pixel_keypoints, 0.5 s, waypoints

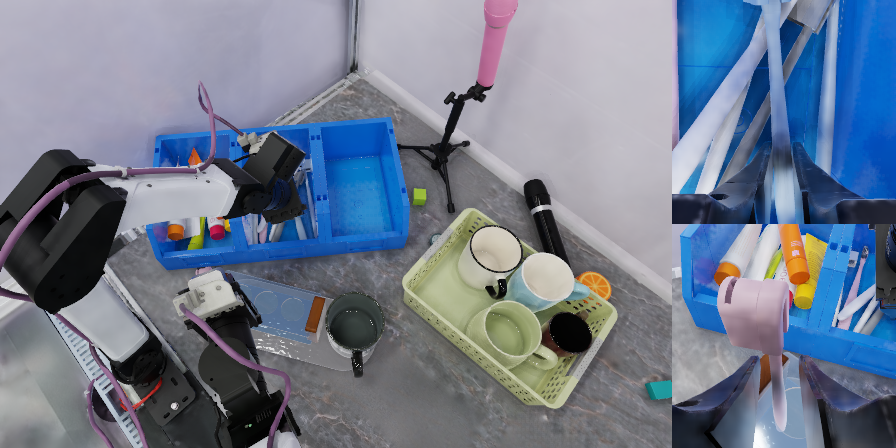R -180 90 669, -37 -77 52, 93 -35 13, 26. L -81 -27 849, 16 -7 98, 94 -30 -17, 10. Camera 767, 0 -46 -89

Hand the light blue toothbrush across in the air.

R411727467375623471406605472 L429449398457444413446449412
